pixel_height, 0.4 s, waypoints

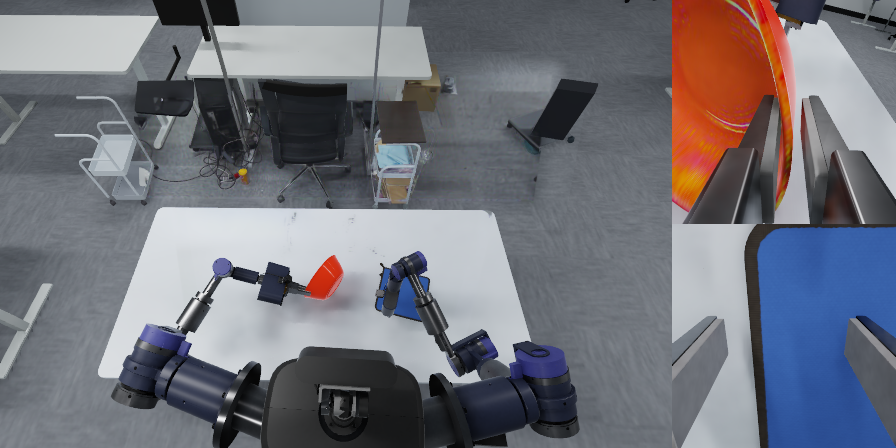R 199 1347 545, 2 100 4, 27 -5 96, 52. L -112 1233 549, 95 26 -15, -10 -22 -97, 9. Camera 1397, 0 82 57, 100 1 0

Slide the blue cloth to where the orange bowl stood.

R388307031495500501498 L308291164500500500491
